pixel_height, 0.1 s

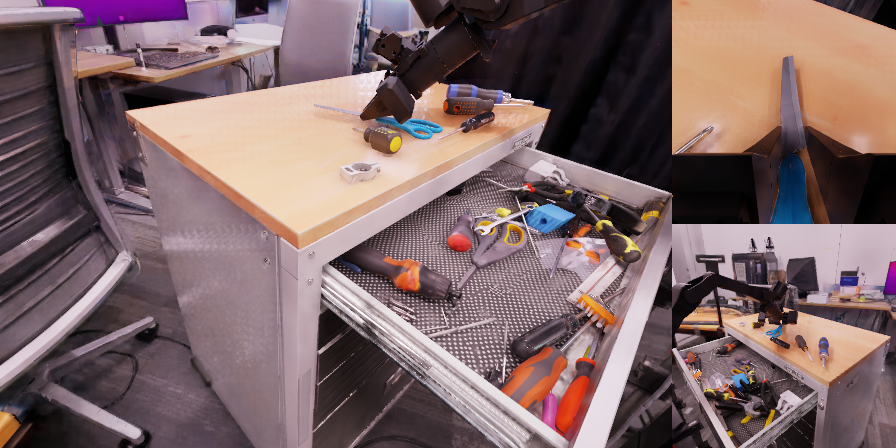R 67 182 609, -67 70 23, 26 -7 96, 18. Camera 200, 3 57 82, 100 -6 0

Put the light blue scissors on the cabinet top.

R368114016500500500516
